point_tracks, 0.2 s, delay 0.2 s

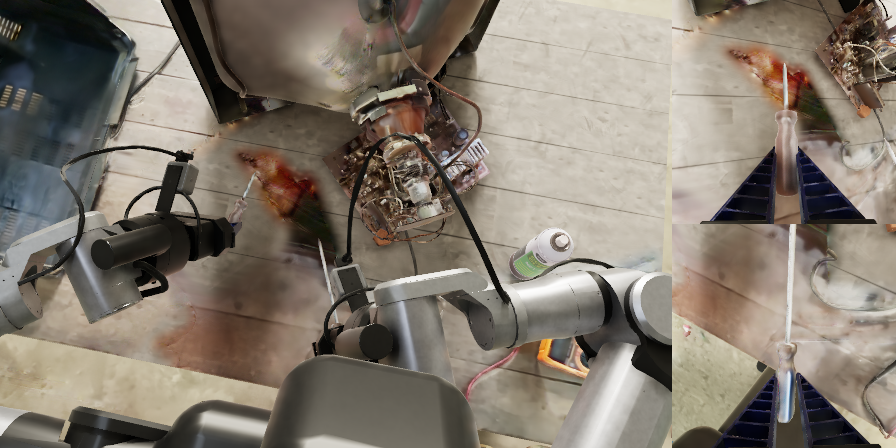R 11 184 874, -27 18 94, 93 -19 31, 21. L -167 0 933, 43 -22 88, 90 11 -41, 20. Camera 1023, 0 -26 -96
0: (369.7, 348.0, 0.761)
1: (330.8, 349.7, 0.868)
2: (356.1, 342.8, 0.881)
10: (183.3, 242.2, 0.828)
11: (242.6, 225.2, 0.925)
12: (222.1, 222.5, 0.941)

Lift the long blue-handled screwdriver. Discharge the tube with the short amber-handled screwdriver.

0: (378.2, 312.5, 0.706)
1: (325.9, 316.3, 0.805)
2: (338.3, 313.6, 0.815)
10: (198.9, 215.5, 0.745)
11: (259.0, 201.6, 0.845)
12: (248.5, 204.8, 0.855)
